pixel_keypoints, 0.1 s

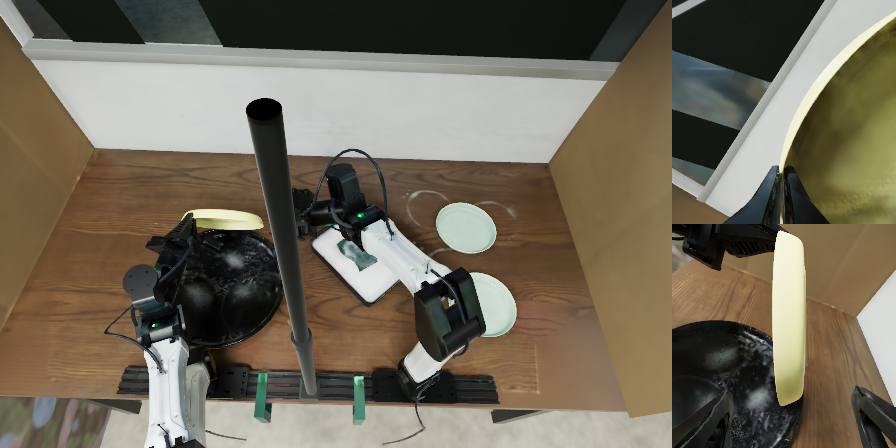R -137 -15 843, -96 8 26, -3 -98 17, 68. L -312 -12 801, 18 -89 43, 52 45 72, 3. Camera 987, 3 -55 -84

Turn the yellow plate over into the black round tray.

R490483500440521499440460501 L335570498359494495352489500
